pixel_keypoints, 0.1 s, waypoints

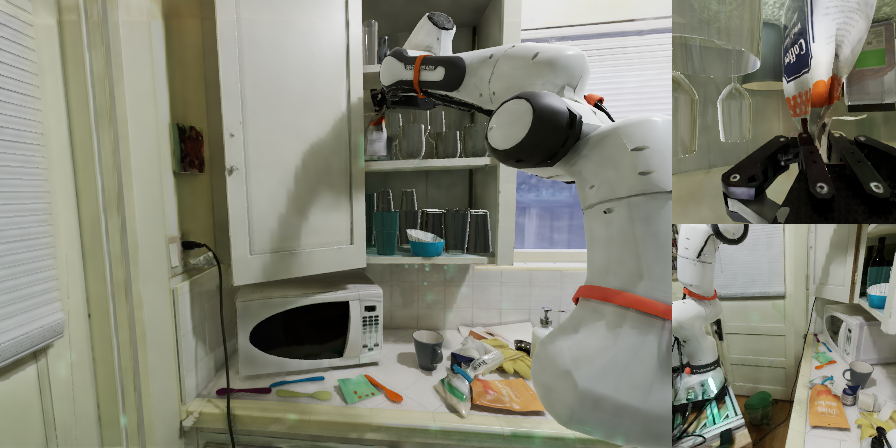R 145 -376 1026, -28 26 92, -95 3 -30, 13. Camera 563, -2 -100 -9

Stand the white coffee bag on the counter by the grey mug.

R565290467551329469545328472
